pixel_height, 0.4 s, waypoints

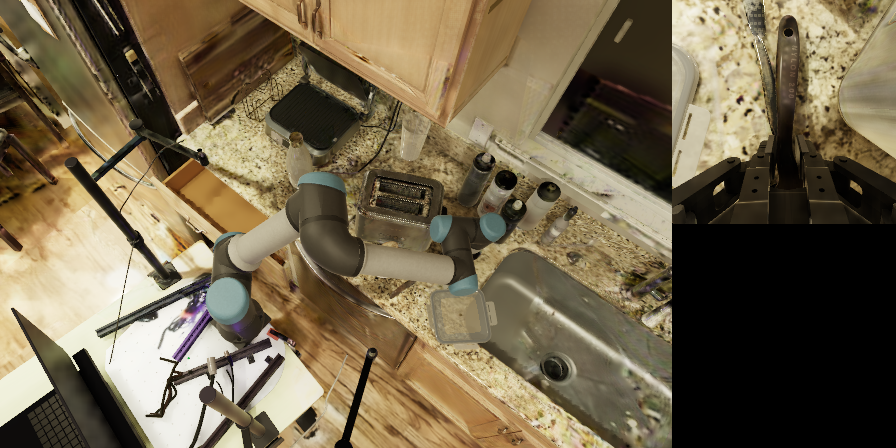R 356 1396 598, -24 97 8, -36 -16 92, 17. Camera 1435, 0 89 46, 100 0 0

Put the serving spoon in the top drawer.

R451259077500500499483
